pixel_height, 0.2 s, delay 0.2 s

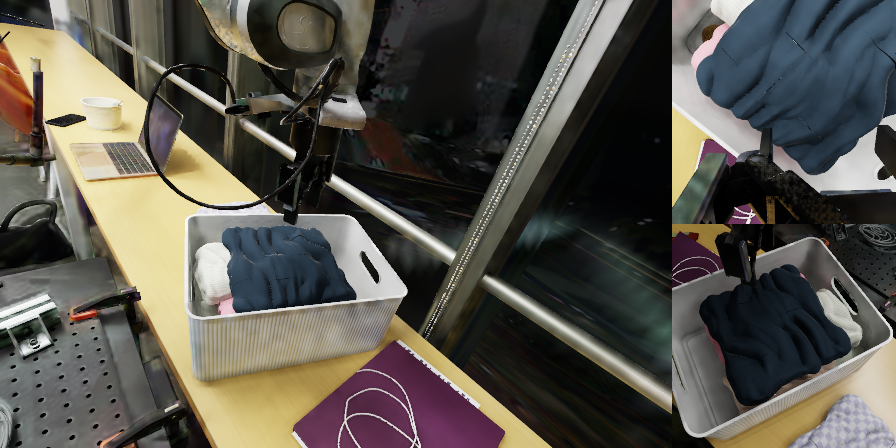R 0 277 505, 0 100 0, 41 0 91, 74. Camera 548, 11 49 86, 98 -21 0

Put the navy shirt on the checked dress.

R296242207500503500506
